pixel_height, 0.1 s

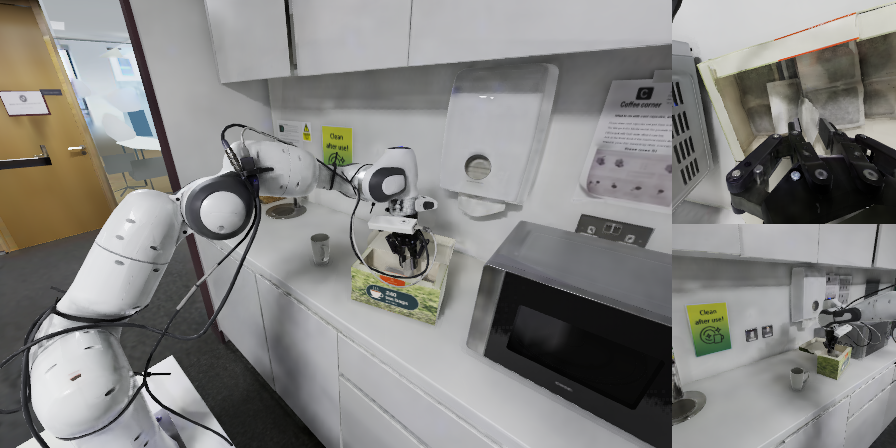R 203 478 725, 13 98 -13, -74 18 65, 29. Camera 587, -1 42 91, 100 3 0

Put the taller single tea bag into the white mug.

R409265108499502496471
